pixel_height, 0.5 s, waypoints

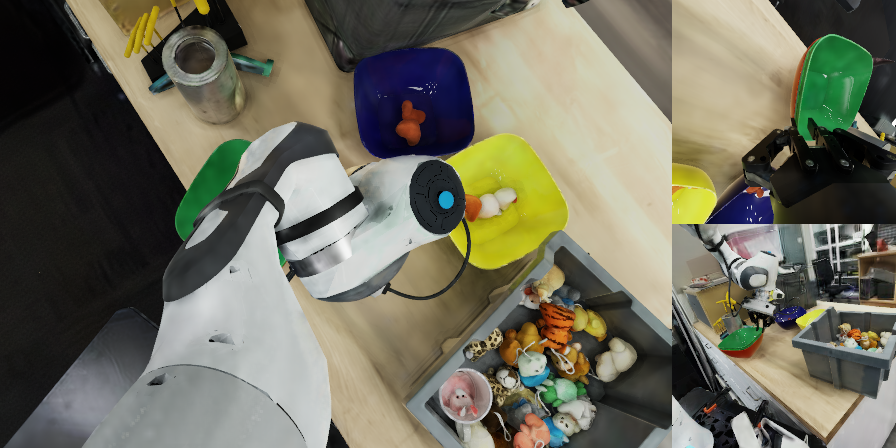R -33 751 170, -37 91 16, -85 -41 33, 27. Camera 863, 0 98 19, 100 0 0

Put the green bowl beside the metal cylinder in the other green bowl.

R316193217500500502544
